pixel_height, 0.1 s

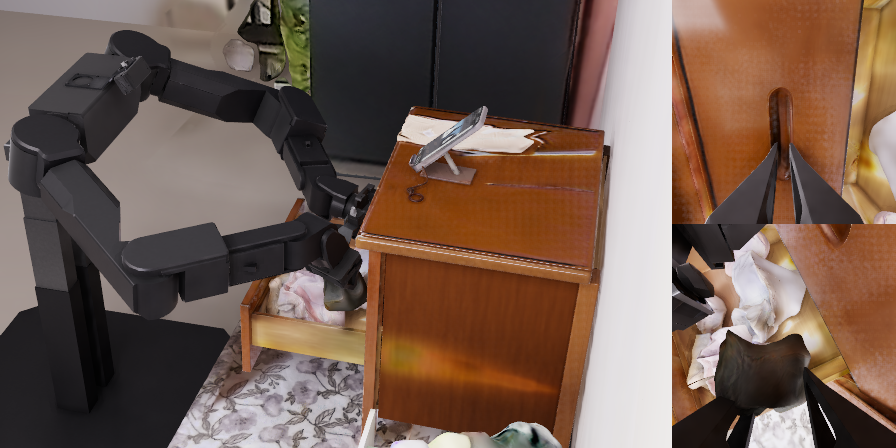R 13 1198 1644, 29 88 38, 77 2 -64, 44. L 124 1159 1767, 88 14 -46, -12 99 7, 13. Base. Camera 1509, 0 55 84, 100 0 0

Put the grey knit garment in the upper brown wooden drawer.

R342279312500500500456 L401226350500499500509
